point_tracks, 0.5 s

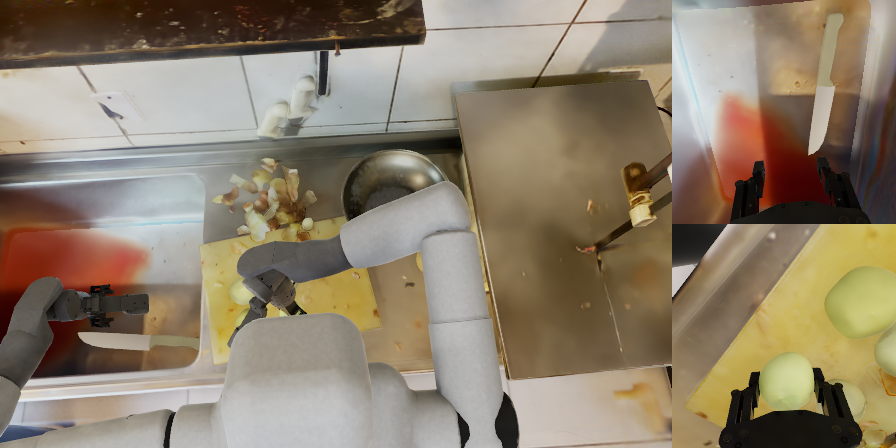R -98 197 1147, 8 41 91, -80 -51 31, 53. L -526 189 1204, -2 16 99, 6 99 -16, 55. Camera 1476, 0 -36 -93
0: (281.9, 297.9, 1.038)
1: (304.7, 322.9, 1.135)
2: (278.9, 304.1, 1.158)
10: (84.9, 305.7, 1.085)
11: (108.6, 322.4, 1.198)
12: (108.9, 289.7, 1.210)

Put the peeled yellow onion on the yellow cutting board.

0: (283.3, 300.7, 1.054)
1: (298.4, 320.0, 1.158)
2: (286.9, 311.6, 1.168)
10: (84.7, 305.7, 1.085)
11: (108.5, 322.5, 1.198)
12: (108.7, 289.6, 1.210)
